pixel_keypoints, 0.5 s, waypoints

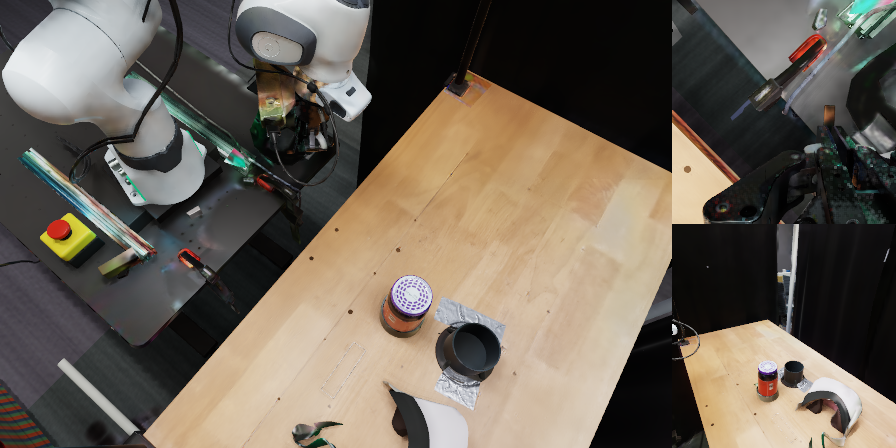R -71 -151 855, -24 46 86, -15 -89 43, 7. Camera 795, 0 -45 -89

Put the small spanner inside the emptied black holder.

R552341335531419359531404357
